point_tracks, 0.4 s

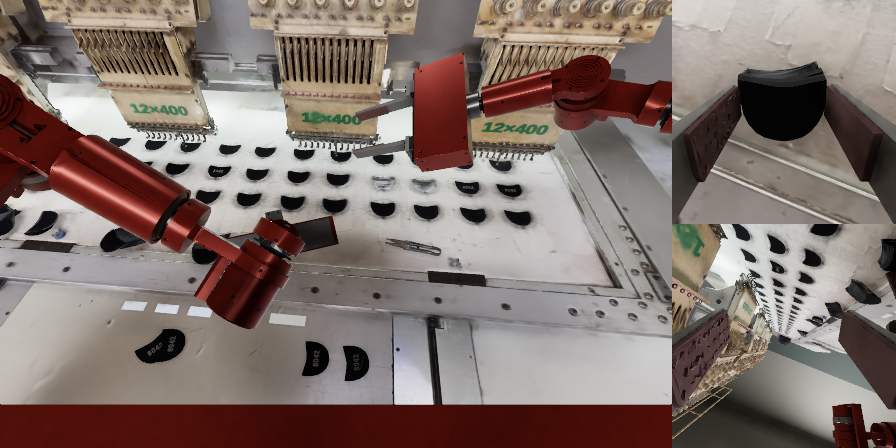R 47 -154 547, -86 9 50, -8 95 -30, 67. L -107 41 614, -17 9 98, 96 -21 18, 51. Base. Head 0 52. Camera 534, 0 -62 -78
0: (434.5, 115.7, 0.486)
1: (364.6, 112.3, 0.560)
2: (361.8, 156.3, 0.534)
10: (280.1, 243.2, 0.496)
11: (298.7, 241.0, 0.621)
12: (261.8, 249.3, 0.608)
base: (0.000, 0.000, 0.000)
head: (0.000, 0.901)

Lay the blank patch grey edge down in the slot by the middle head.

0: (434.5, 115.7, 0.486)
1: (364.5, 112.3, 0.559)
2: (361.8, 156.4, 0.533)
10: (279.7, 240.4, 0.488)
11: (298.0, 238.8, 0.612)
12: (262.3, 247.1, 0.600)
